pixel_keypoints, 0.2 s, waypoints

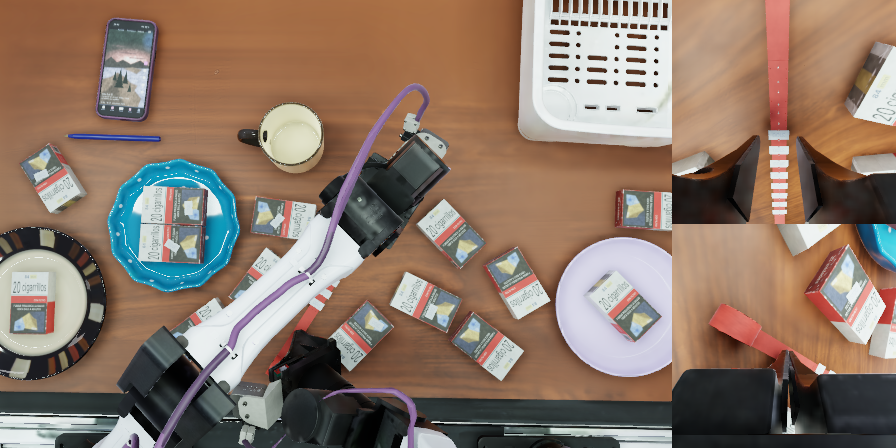R -57 169 816, -63 -33 71, -2 -90 -44, 0. L 55 -12 817, 18 -16 97, 84 53 -7, 35. Camera 844, -2 -8 -100

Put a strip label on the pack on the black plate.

R514735500462681501461661499 L526510521552509519519477519
